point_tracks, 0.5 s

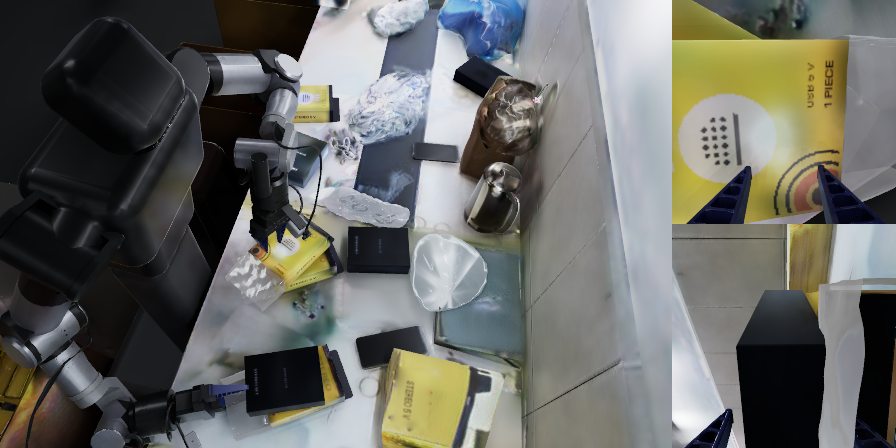R -200 379 1040, 99 -13 8, 0 56 83, 68. L -162 54 1191, 0 75 66, -64 51 -58, 45. Camera 1159, 0 -55 -84
0: (192.9, 401.1, 1.030)
1: (243.7, 387.5, 1.004)
2: (250.1, 397.5, 1.076)
10: (268.8, 209.2, 1.111)
11: (263.9, 252.0, 1.172)
12: (282.1, 238.4, 1.210)

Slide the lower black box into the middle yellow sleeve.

0: (198.2, 399.8, 1.032)
1: (249.1, 386.2, 1.004)
2: (255.2, 396.2, 1.078)
10: (268.8, 209.5, 1.111)
11: (263.8, 252.3, 1.172)
12: (282.0, 238.7, 1.210)
